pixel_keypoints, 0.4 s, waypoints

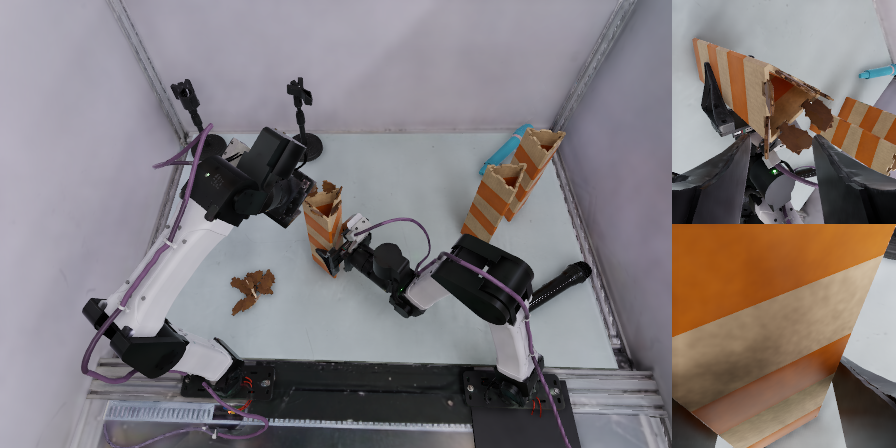R -12 39 999, -73 -55 42, 68 -63 36, 73. L -65 -49 778, 11 -15 98, 56 -81 -18, 44. Camera 963, -4 -53 -85

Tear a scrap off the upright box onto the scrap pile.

R533571506483546512508512509 L456474564477451558460487553
